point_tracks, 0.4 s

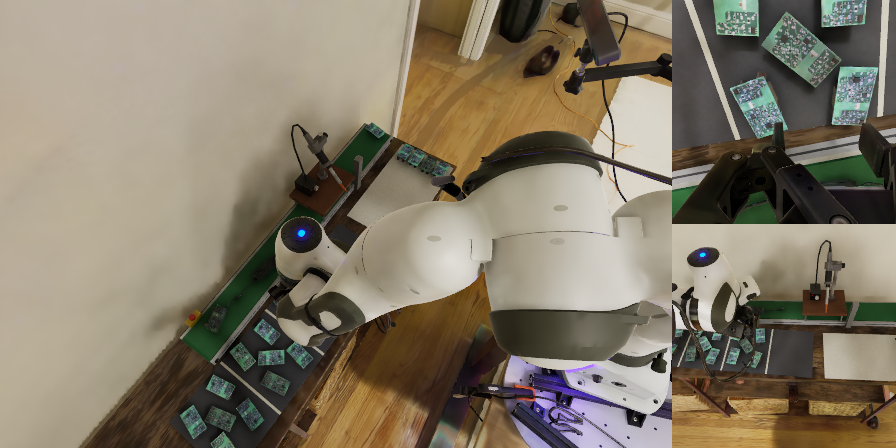R -100 153 962, -13 40 91, -74 57 -36, 59. Camera 993, 0 -51 -86
0: (297.0, 272.6, 0.853)
1: (307.4, 276.6, 0.976)
2: (282.4, 296.9, 0.948)

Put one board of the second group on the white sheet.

0: (285.5, 281.9, 0.856)
1: (297.6, 284.3, 0.979)
2: (272.6, 305.1, 0.952)
